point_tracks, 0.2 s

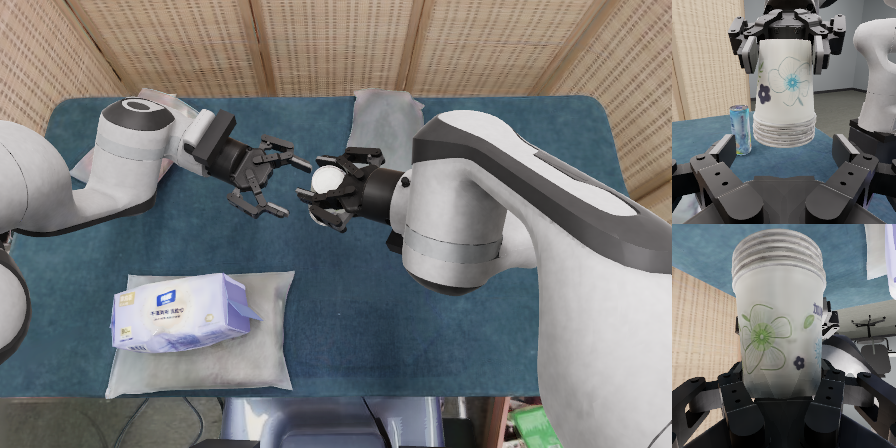R -31 -70 629, -80 -25 54, -48 82 -32, 53. L -67 -58 701, 91 40 -5, -40 86 -33, 85. Camera 851, 1 -35 -94
0: (382.7, 195.5, 0.563)
1: (327.1, 160.4, 0.640)
2: (303.8, 197.8, 0.617)
10: (234.2, 162.7, 0.707)
11: (283.5, 216.1, 0.684)
12: (309.6, 165.6, 0.718)

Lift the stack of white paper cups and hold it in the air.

0: (382.6, 195.3, 0.563)
1: (327.1, 160.2, 0.640)
2: (303.7, 197.6, 0.617)
10: (237.7, 164.5, 0.706)
11: (287.0, 218.2, 0.683)
12: (313.2, 167.7, 0.717)
